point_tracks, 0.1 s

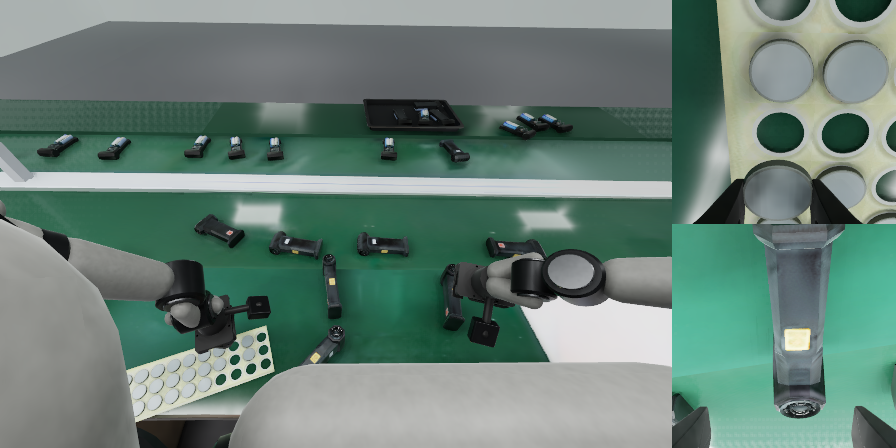R 294 142 595, 10 33 94, -97 -20 17, 53. L -241 251 590, -2 69 72, 34 68 -65, 25. Base. Camera 649, 1 -69 -72
0: (493.8, 281.5, 0.483)
1: (487.2, 292.7, 0.589)
2: (452.1, 284.7, 0.602)
10: (207.9, 314.0, 0.504)
11: (226.5, 349.2, 0.576)
12: (225.0, 329.3, 0.605)
base: (0.000, 0.000, 0.000)

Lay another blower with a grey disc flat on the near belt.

0: (492.8, 282.3, 0.481)
1: (486.3, 293.5, 0.588)
2: (451.1, 285.9, 0.600)
10: (207.4, 313.1, 0.504)
11: (226.2, 347.0, 0.578)
12: (224.8, 329.3, 0.604)
